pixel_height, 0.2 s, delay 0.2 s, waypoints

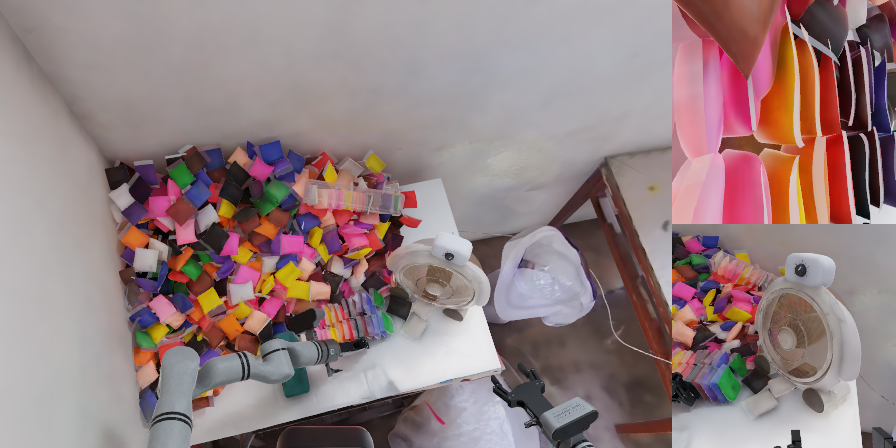R 398 1094 180, -32 56 76, 92 -1 39, 64. L 93 1283 288, 66 71 24, 71 -70 12, 0. Camera 1300, 1 89 45, 100 -1 0

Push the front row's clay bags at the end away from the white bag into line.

L382348017501501500500
